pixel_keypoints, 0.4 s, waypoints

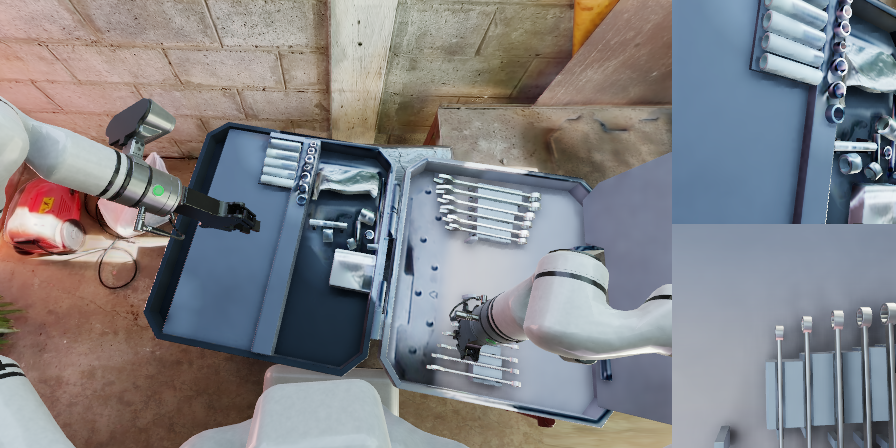R 215 194 633, 0 39 92, -18 91 -38, 3. L -142 3 593, 54 28 79, 84 -16 -52, 17. Camera 705, 1 -33 -94

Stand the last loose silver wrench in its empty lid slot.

R646655512622660508621675511 L350467500423500498405506502
